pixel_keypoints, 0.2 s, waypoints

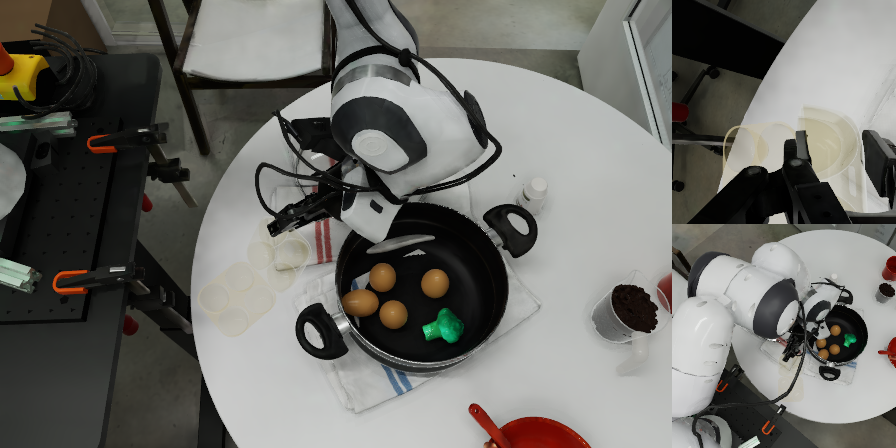R -80 5 762, -71 34 62, 60 -19 78, 37. Camera 765, -2 -46 -89

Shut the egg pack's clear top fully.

R505461500444506519453502481
